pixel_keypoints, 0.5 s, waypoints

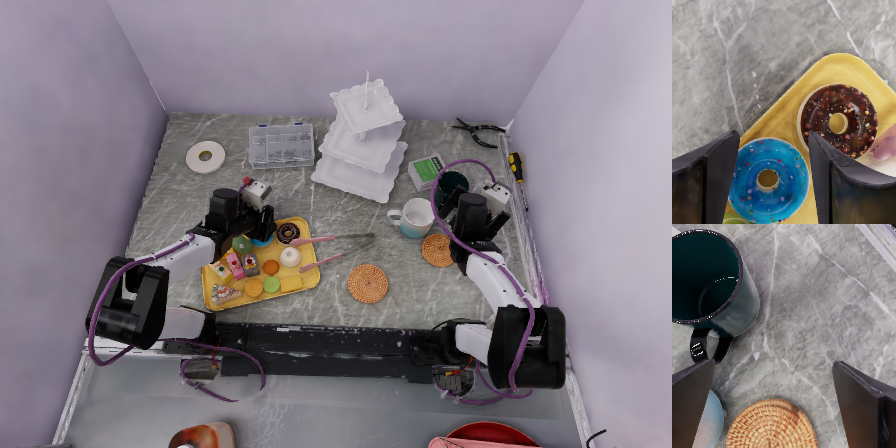R 349 -23 996, 43 -45 79, 83 54 -14, 90. L -190 -6 1035, 47 -30 83, 85 41 -33, 52. Camera 972, 1 -46 -89

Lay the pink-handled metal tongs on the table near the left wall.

R626517483616476493648516495 L418513466458504467444487462
